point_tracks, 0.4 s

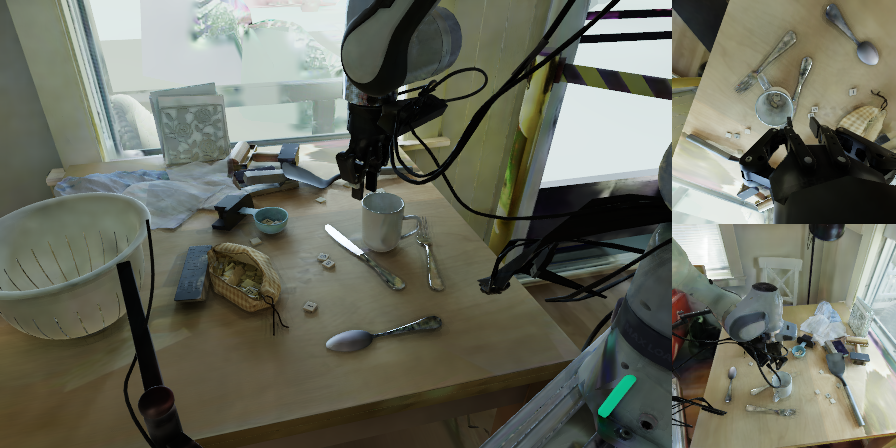R 52 -64 857, -1 83 56, -65 42 -63, 37. Camera 558, 0 -84 -54
0: (368.0, 126.5, 0.790)
1: (374.1, 183.1, 0.876)
2: (354.7, 194.8, 0.839)

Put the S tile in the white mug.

0: (340.1, 156.9, 0.787)
1: (349.6, 211.5, 0.870)
2: (329.0, 224.3, 0.833)
